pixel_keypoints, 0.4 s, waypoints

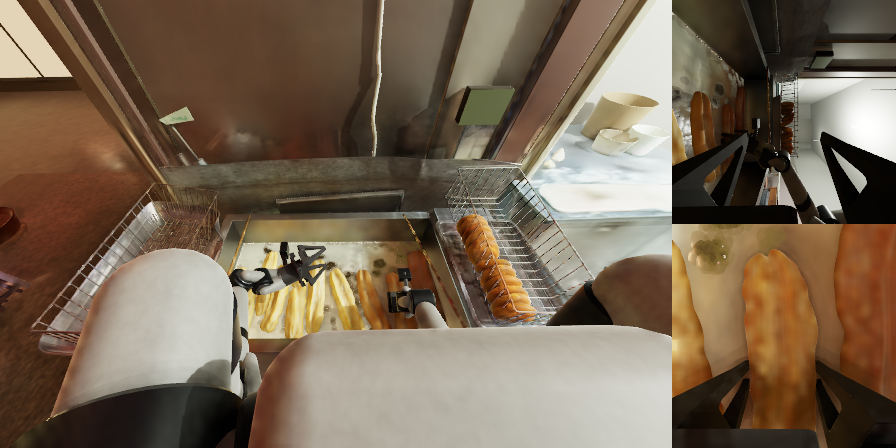R 235 284 855, 1 32 95, 100 -3 0, 67. L -41 105 717, 87 -37 33, -2 -69 -73, 89. Base. Camera 841, -2 -68 -73

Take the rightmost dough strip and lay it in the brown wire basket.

R577610481556610482577610484 L450577500 B500500500
